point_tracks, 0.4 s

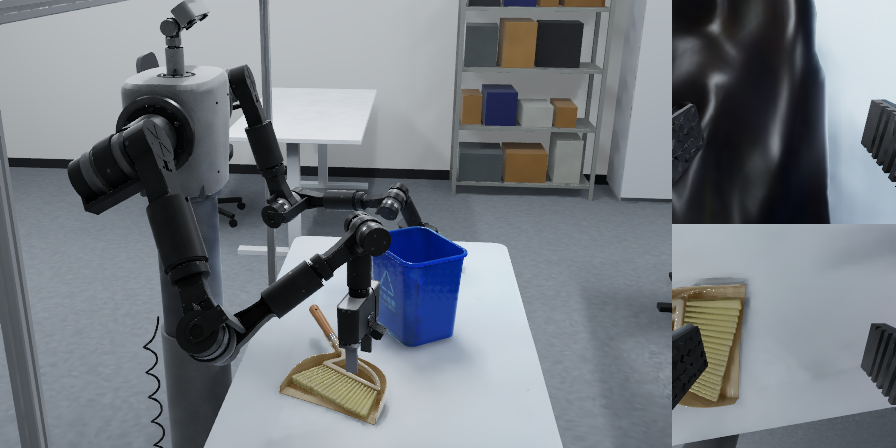R 47 269 1556, 1 94 34, -35 32 -88, 79. L 299 105 2369, 42 70 57, 58 28 -76, 80. Camera 991, 0 -94 -34
0: (359.1, 302.8, 1.515)
1: (366.9, 344.9, 1.600)
2: (350.8, 368.1, 1.512)
10: (418.9, 231.0, 2.300)
11: (443.9, 263.1, 2.331)
12: (421.9, 253.1, 2.407)

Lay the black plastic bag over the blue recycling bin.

0: (358.8, 302.3, 1.517)
1: (366.6, 344.2, 1.602)
2: (350.6, 367.6, 1.514)
10: (413.4, 239.8, 2.319)
11: (435.6, 271.8, 2.360)
12: (414.4, 258.8, 2.432)
